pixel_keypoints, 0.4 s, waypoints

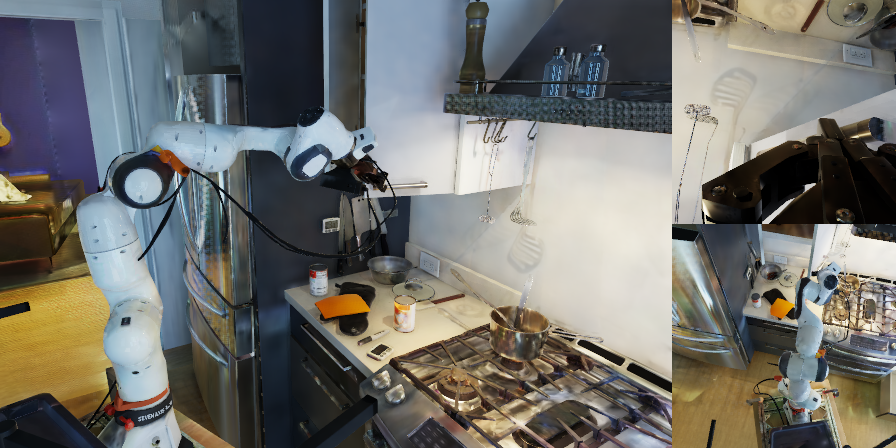R 135 -106 1343, 58 44 68, -67 -21 71, 0. Camera 842, 0 -95 -30

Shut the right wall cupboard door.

R517411549542440546535439549
